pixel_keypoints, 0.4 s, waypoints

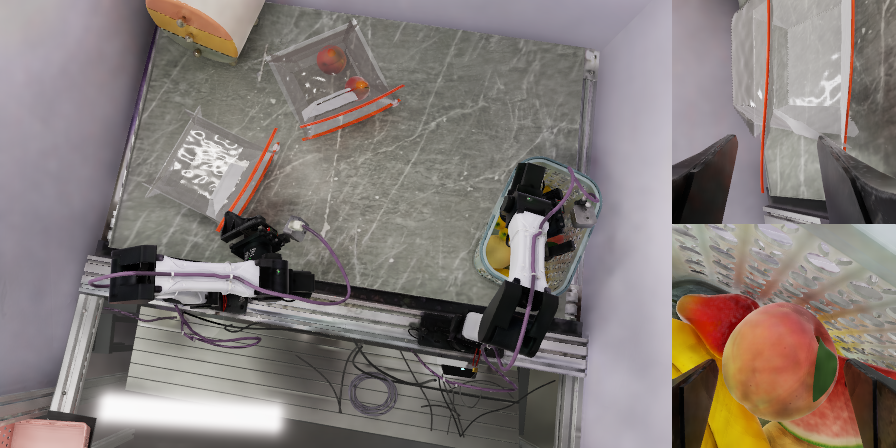R 475 32 1296, 75 25 62, 3 91 -42, 90. L -206 -6 1229, -18 -81 57, 50 42 76, 59. Camera 1371, 0 -20 -98

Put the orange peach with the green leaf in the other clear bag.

R681502508705494506714555507 L410567500417508502392483498
